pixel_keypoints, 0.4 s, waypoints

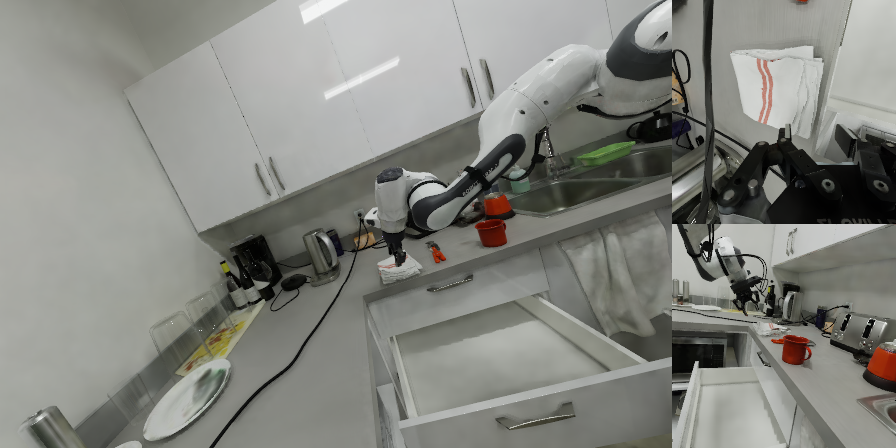R 214 125 752, 22 75 63, 18 60 -78, 54. Camera 413, -38 -91 -14

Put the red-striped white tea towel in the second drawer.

R557516534555539534565563524
